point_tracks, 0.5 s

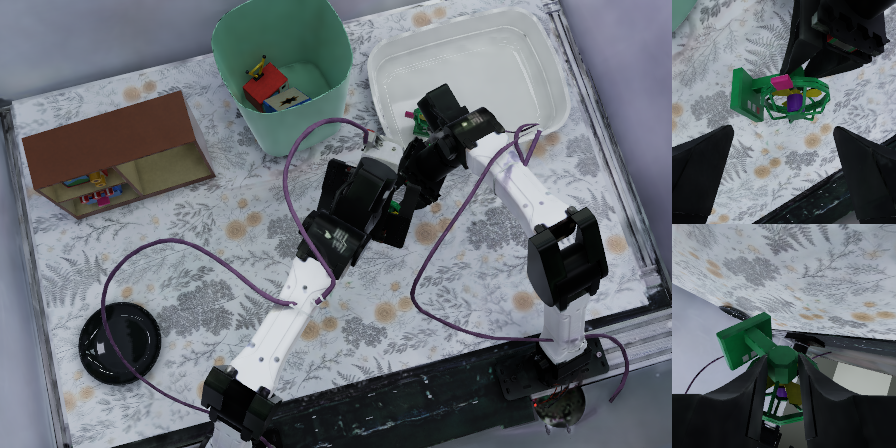R 96 -40 1297, -54 38 75, 75 62 22, 28. L 55 -21 1198, 26 -31 91, 93 32 -16, 92. Camera 1387, 0 -23 -97
0: (434.0, 171.7, 1.207)
1: (380.5, 192.7, 1.291)
2: (400.5, 209.7, 1.302)
10: (351.8, 235.1, 1.088)
11: (401.9, 222.1, 1.189)
12: (337.6, 200.4, 1.206)

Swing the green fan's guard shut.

0: (434.0, 171.8, 1.207)
1: (386.4, 197.7, 1.294)
2: (394.7, 204.8, 1.299)
10: (350.2, 251.8, 1.087)
11: (387.2, 241.8, 1.202)
12: (334.4, 199.2, 1.188)
